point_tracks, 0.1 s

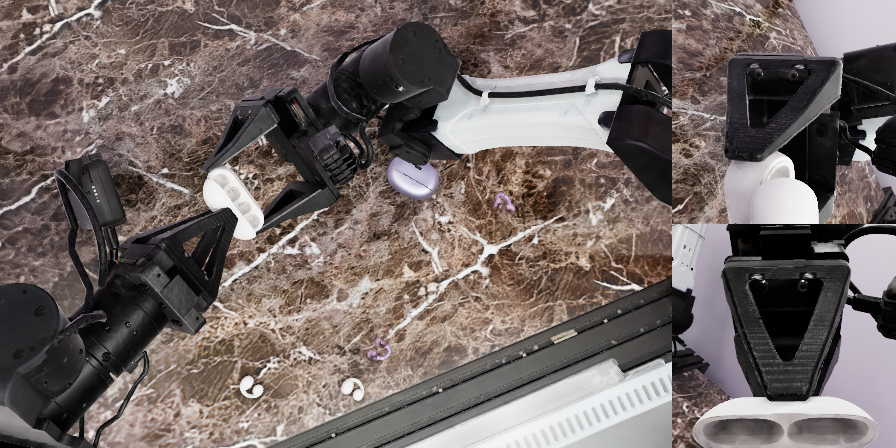R -86 -27 552, -69 65 -31, -51 -74 -43, 68. L -101 -1 523, 56 -67 49, 66 0 -76, 21. Camera 753, 0 -19 -98
0: (333.0, 113.5, 0.589)
1: (267.4, 230.4, 0.571)
2: (210.3, 154.5, 0.533)
10: (110.8, 329.8, 0.465)
11: (228.8, 223.3, 0.507)
12: (203.9, 223.1, 0.538)

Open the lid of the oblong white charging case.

0: (332.9, 113.5, 0.588)
1: (265.9, 228.9, 0.570)
2: (211.8, 156.6, 0.532)
10: (100.3, 324.9, 0.481)
11: (225.8, 229.2, 0.500)
12: (210.2, 220.8, 0.531)
